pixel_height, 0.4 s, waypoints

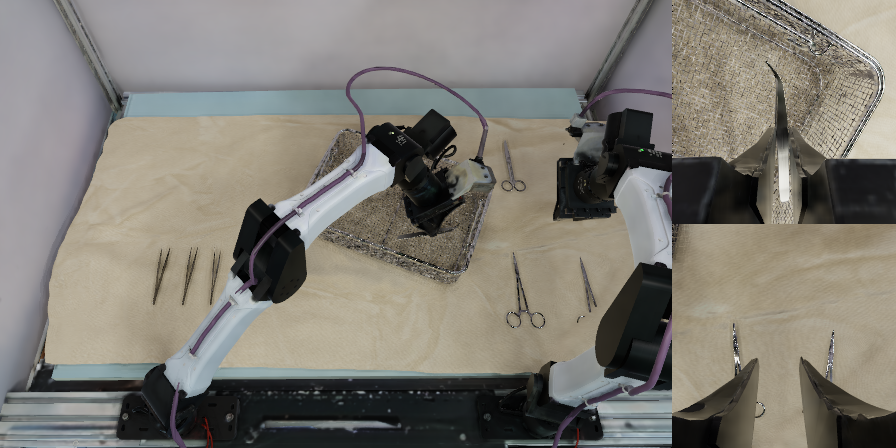R 406 794 500, 0 88 47, 100 0 0, 30. L 175 840 497, 58 81 -10, 7 -17 -98, 8. Camera 934, -1 86 52, 100 1 0

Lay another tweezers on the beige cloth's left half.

R567213139500500500501 L437219115505500495492
